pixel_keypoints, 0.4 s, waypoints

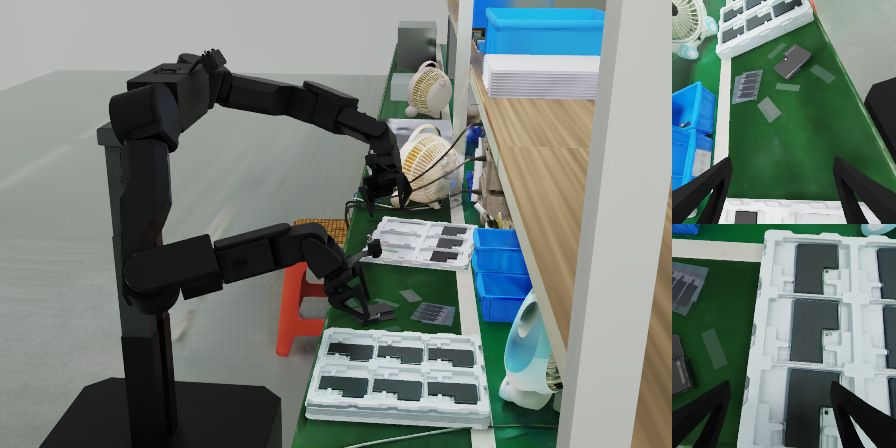R 56 162 1578, 60 76 25, -4 34 -94, 77. L 125 -39 1974, -1 83 -55, -91 23 36, 77. Camera 805, 0 -94 -34

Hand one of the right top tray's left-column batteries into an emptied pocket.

R487576487525629486521665482 L548420500531485501569470499
